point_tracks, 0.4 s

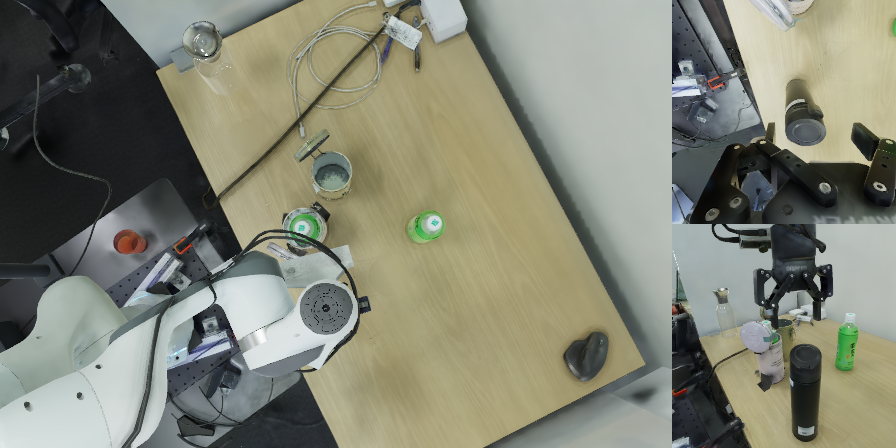R -9 174 1079, 1 17 99, 97 -25 4, 85. Camera 1361, 0 -8 -100
0: (330.4, 313.3, 0.961)
1: (304.9, 321.2, 1.077)
2: (357.8, 307.3, 1.081)

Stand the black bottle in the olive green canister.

0: (334.7, 332.2, 0.958)
1: (308.6, 332.9, 1.076)
2: (361.9, 319.7, 1.078)
